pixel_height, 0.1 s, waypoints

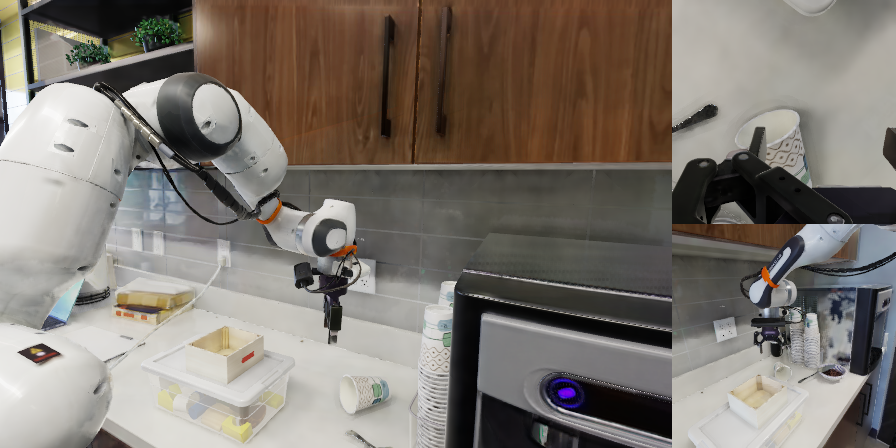R -9 383 837, -6 100 1, -14 -2 99, 84. Camera 562, 0 12 99, 100 -2 0

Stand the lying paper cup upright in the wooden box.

R371360116496464505505
